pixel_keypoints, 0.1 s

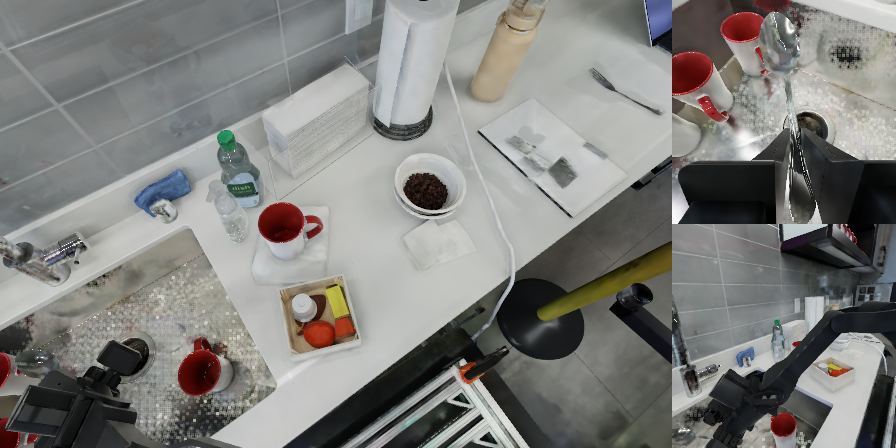R -464 304 693, -60 5 80, 44 -81 39, 8. Camera 750, 0 -44 -90

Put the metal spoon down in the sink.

R270777584260755575266741569
